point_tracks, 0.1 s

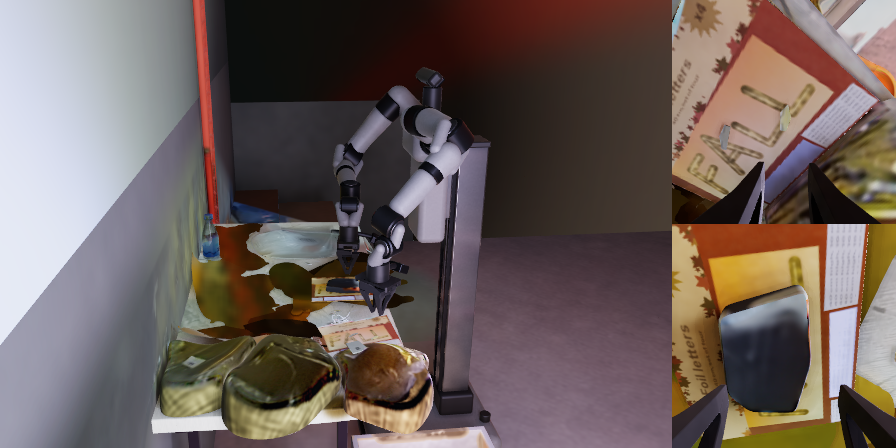R 37 133 1827, -1 96 27, -6 27 -96, 61. L 106 220 1522, 0 94 34, 75 23 -62, 24. Camera 840, 0 -94 -34
0: (348.7, 229.7, 1.794)
1: (348.5, 262.7, 1.865)
2: (347.5, 271.5, 1.788)
10: (378.3, 267.0, 1.481)
11: (383.9, 312.4, 1.508)
12: (370.5, 307.0, 1.535)

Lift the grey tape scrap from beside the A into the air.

0: (346.7, 228.1, 1.796)
1: (347.1, 260.5, 1.870)
2: (345.5, 269.9, 1.791)
10: (378.3, 267.0, 1.480)
11: (384.0, 312.4, 1.508)
12: (370.3, 306.9, 1.536)
